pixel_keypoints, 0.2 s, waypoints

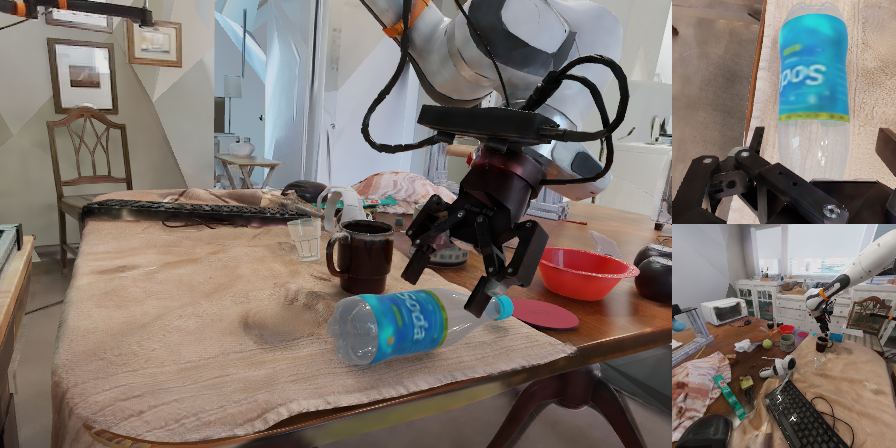R 104 77 478, -52 85 -10, -54 -23 81, 89. Camera 232, 7 -97 -23

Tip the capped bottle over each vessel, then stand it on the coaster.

R640513490624699490551632493
